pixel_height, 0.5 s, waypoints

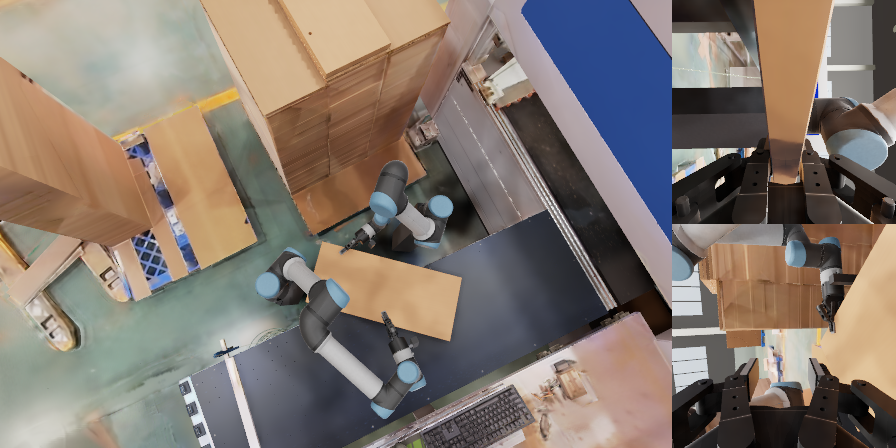R 208 1633 -65, -36 32 87, 14 95 -29, 44. L 36 1938 254, -78 0 -63, -1 -100 2, 17. Camera 1941, 0 98 20, 100 0 0

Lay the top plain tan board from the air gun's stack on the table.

R385317308500500500501 L338277012502470502483
